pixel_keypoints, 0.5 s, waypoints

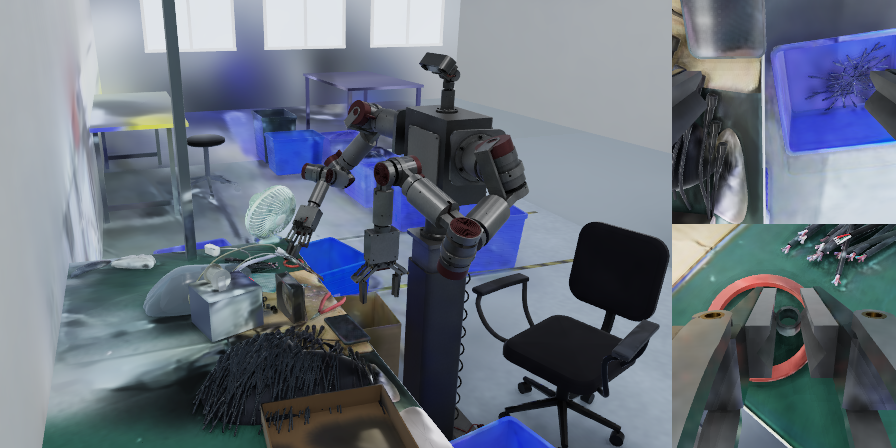R -164 116 2108, -38 86 -34, -85 -17 50, 13. L 115 202 1571, -1 93 36, 93 -13 36, 82. Camera 853, 0 -94 -34

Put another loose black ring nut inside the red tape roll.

R467502498459548496449543500 L545552500561608501525618499
